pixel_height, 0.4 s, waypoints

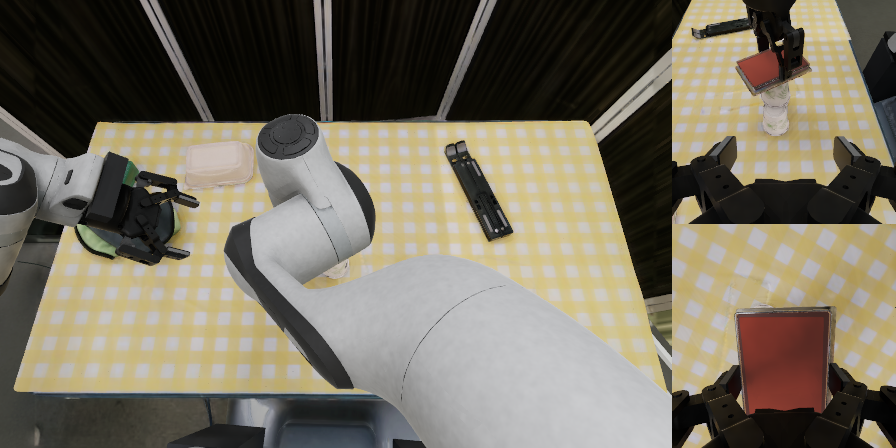R -55 675 246, 0 100 0, -88 0 -48, 75. L -255 593 232, 71 70 -3, -3 -1 -100, 85. Camera 867, -1 93 37, 100 1 0

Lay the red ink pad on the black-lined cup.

R311239184500500500460 L189229274500500500499
